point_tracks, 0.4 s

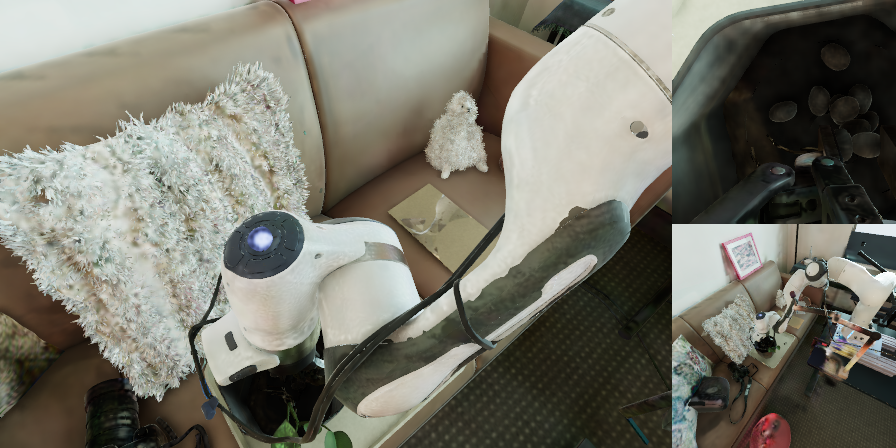R -65 232 580, -2 63 78, 96 23 -17, 27. Camera 697, 2 -62 -78
0: (287.0, 345.3, 0.487)
1: (279.5, 370.7, 0.584)
2: (307.9, 379.9, 0.576)

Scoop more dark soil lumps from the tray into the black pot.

0: (287.4, 342.0, 0.487)
1: (288.1, 370.1, 0.582)
2: (300.5, 373.6, 0.579)
